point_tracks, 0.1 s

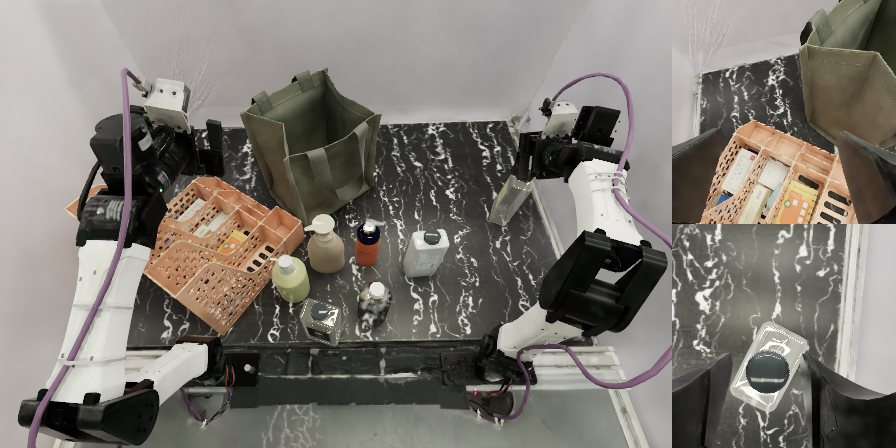R 453 -135 832, -2 -29 96, 100 -8 0, 55. L -257 -155 652, 11 -70 70, 99 17 2, 90. Camera 846, -2 -51 -86
0: (559.8, 174.9, 0.717)
1: (512.1, 168.1, 0.832)
2: (544.0, 165.6, 0.832)
10: (167.9, 180.4, 0.568)
11: (226.4, 145.5, 0.653)
12: (167.1, 135.1, 0.651)

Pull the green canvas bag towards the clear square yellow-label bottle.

0: (564.0, 171.8, 0.700)
1: (513.9, 167.9, 0.816)
2: (546.4, 166.0, 0.817)
10: (167.9, 180.4, 0.568)
11: (226.4, 145.5, 0.653)
12: (167.1, 135.0, 0.651)
